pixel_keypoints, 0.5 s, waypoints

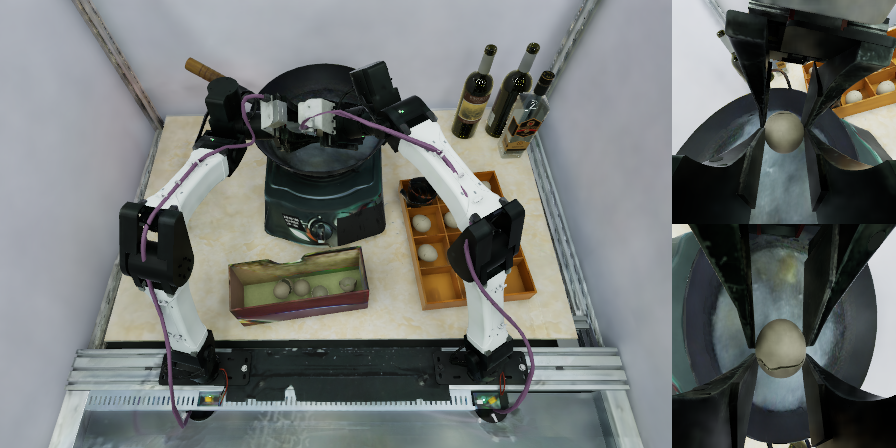R -11 -204 893, -70 -5 72, -1 -100 -8, 40. L -38 -204 872, 100 -5 1, 5 99 -9, 38. Camera 959, -4 -48 -88

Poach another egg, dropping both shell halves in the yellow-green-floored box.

R543393445507414468513381475 L398400430459413442458378442
